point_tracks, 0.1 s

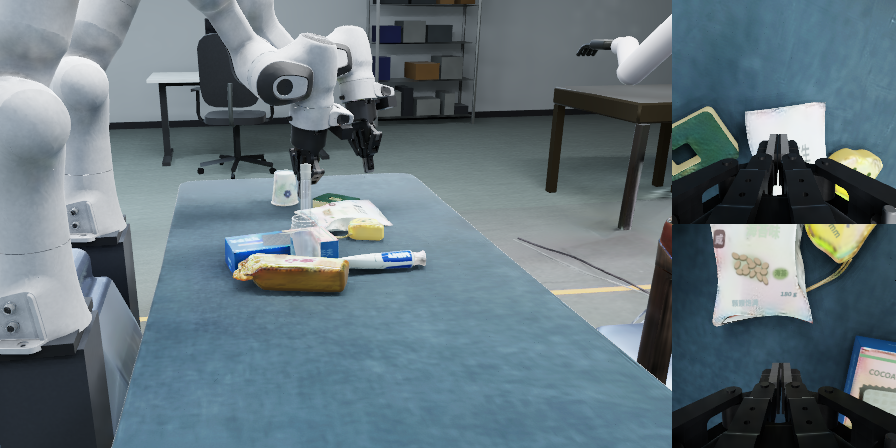R -71 -75 1404, -11 86 50, 47 49 -74, 1. L 80 -146 1587, 14 98 9, 49 1 -87, 1. Camera 477, 0 -95 -30
0: (308.5, 138.7, 1.345)
1: (301.5, 187.5, 1.412)
2: (305.7, 191.8, 1.396)
10: (361.6, 115.9, 1.576)
11: (370.8, 164.4, 1.578)
12: (366.2, 165.0, 1.596)

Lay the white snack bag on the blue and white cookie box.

0: (311.0, 148.8, 1.369)
1: (302.3, 195.4, 1.438)
2: (306.5, 199.8, 1.424)
10: (367.5, 125.0, 1.588)
11: (376.8, 172.9, 1.588)
12: (372.4, 173.5, 1.605)
